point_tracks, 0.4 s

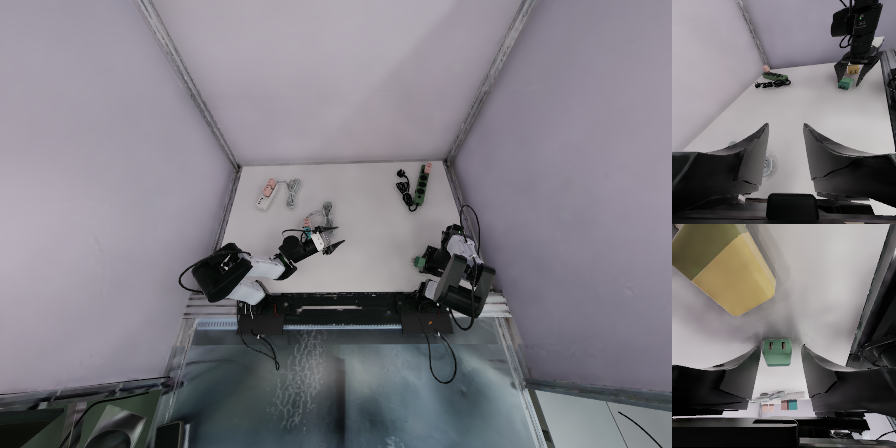R 367 169 970, 3 52 85, -36 80 -48, 59. L 11 40 889, 89 -43 14, 45 87 -18, 48. Camera 958, -4 -50 -86
0: (434.5, 252.8, 0.867)
1: (426.7, 256.6, 0.988)
2: (423.2, 273.5, 0.951)
10: (310.1, 248.6, 0.872)
11: (343.0, 242.4, 0.883)
12: (334.9, 226.6, 0.895)

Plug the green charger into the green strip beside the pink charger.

0: (434.4, 252.1, 0.871)
1: (426.6, 255.5, 0.993)
2: (423.1, 272.6, 0.955)
10: (310.1, 248.6, 0.872)
11: (343.0, 242.5, 0.883)
12: (334.8, 226.5, 0.895)
